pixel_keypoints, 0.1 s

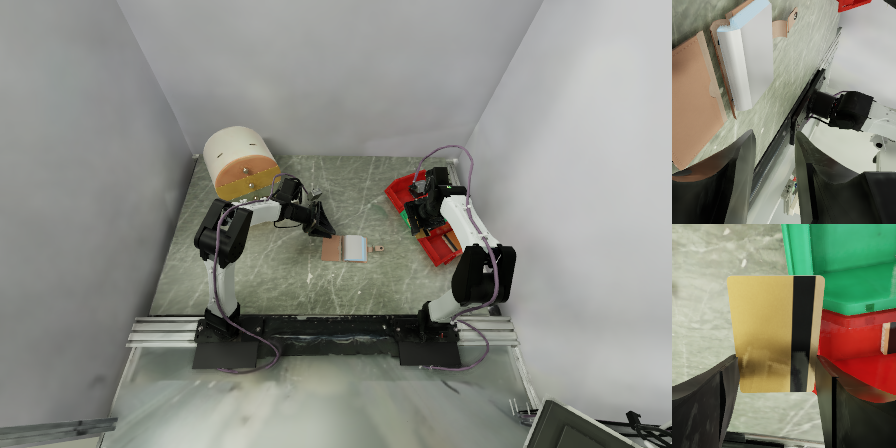R 286 17 978, -7 23 97, 96 -24 12, 53. L -20 28 1004, 88 27 39, 47 -46 -75, 24. Camera 956, 3 -52 -85

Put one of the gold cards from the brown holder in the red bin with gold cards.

R612495499588512498604503499 L462498500496509504492515496
